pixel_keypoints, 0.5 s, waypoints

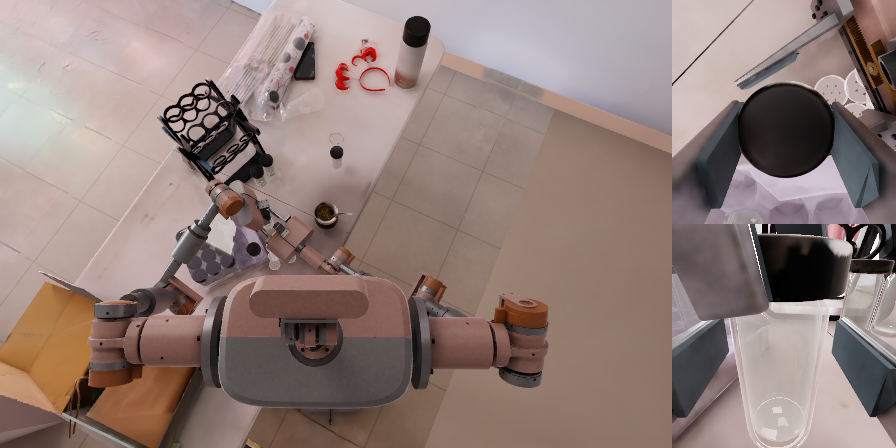R -242 -17 1385, -77 -58 26, 64 -73 24, 60. L -241 -27 1349, 28 24 93, 34 88 -32, 44. Camera 1355, -1 -33 -94

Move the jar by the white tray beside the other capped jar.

R470540483437519484451496483 L411473501429492506428484496
